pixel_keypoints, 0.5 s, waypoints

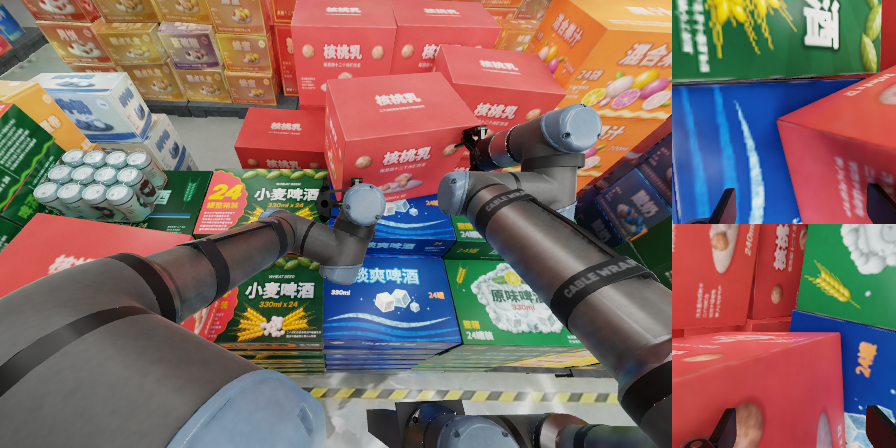R 335 -165 715, -12 -5 99, 11 99 6, 88. L 52 -54 773, 0 -6 100, 4 -100 -6, 87. Camera 1671, 2 -56 -83

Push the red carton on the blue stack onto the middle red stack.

R650395502619379502623438502 L519468507517445507516494506
